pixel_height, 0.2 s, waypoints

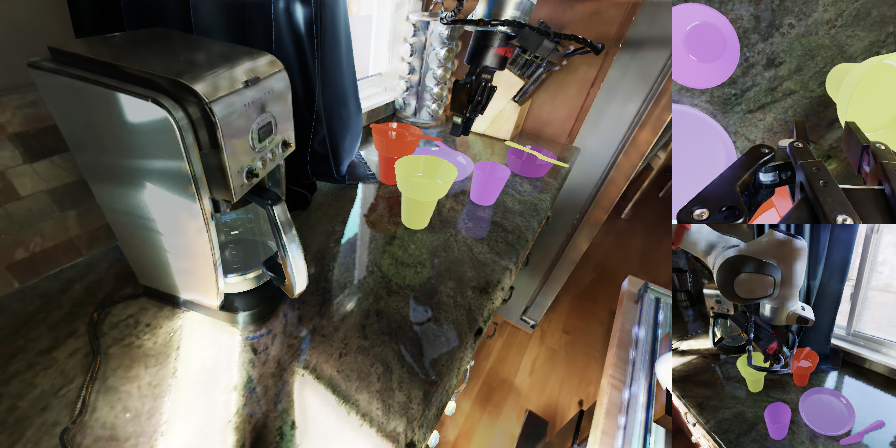R 253 245 632, -16 98 -14, -72 -21 -66, 33. Camera 428, 1 61 79, 100 -1 0

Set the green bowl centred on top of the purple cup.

R456128192497500502499
